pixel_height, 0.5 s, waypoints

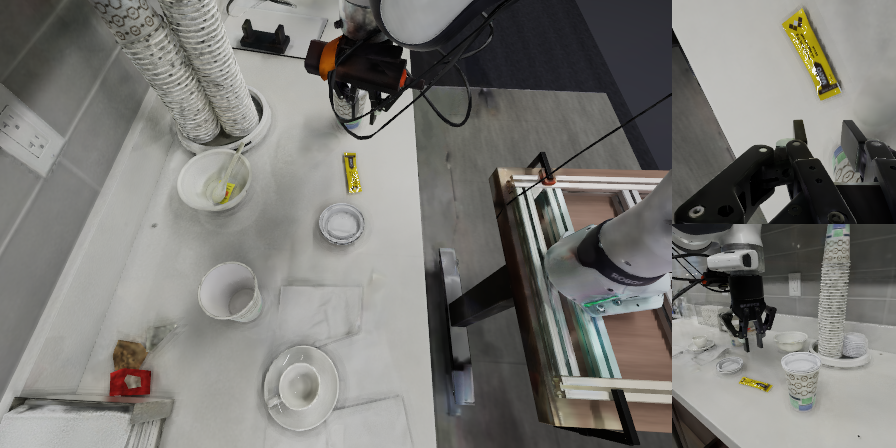R 51 438 455, 3 100 2, -92 2 39, 32. Camera 584, -1 89 45, 100 1 0

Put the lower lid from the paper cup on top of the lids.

R364069175498563504499
